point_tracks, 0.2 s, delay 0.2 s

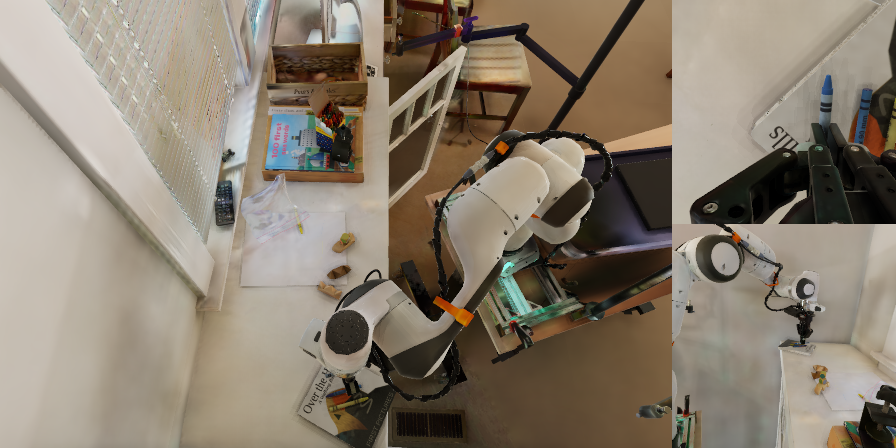R 20 331 977, 1 48 88, 29 84 -46, 7. Camera 1080, 0 -46 -89
0: (344.9, 359.2, 0.872)
1: (342.9, 363.9, 0.983)
2: (346.5, 375.7, 0.971)

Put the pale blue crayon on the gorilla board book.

0: (343.6, 367.0, 0.884)
1: (341.6, 370.9, 0.996)
2: (344.0, 379.7, 0.987)
